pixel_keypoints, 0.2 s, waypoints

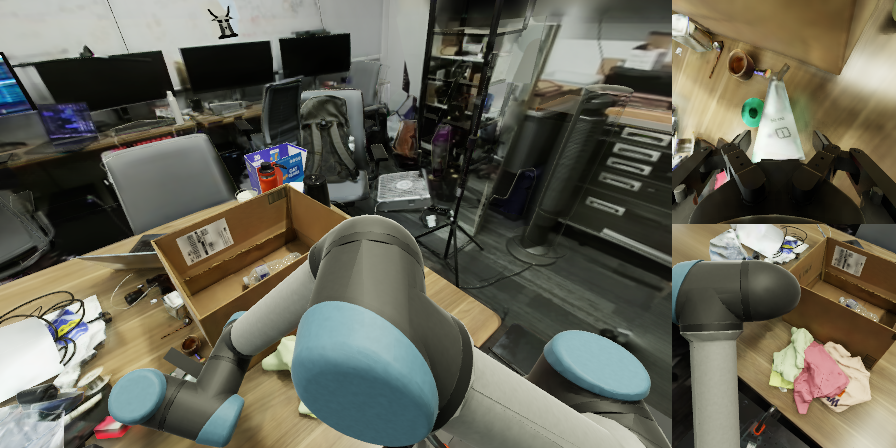R -363 408 698, -20 51 84, 88 47 -8, 84. Camera 765, -5 -81 -59

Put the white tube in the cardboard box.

R332756503335748501358768505
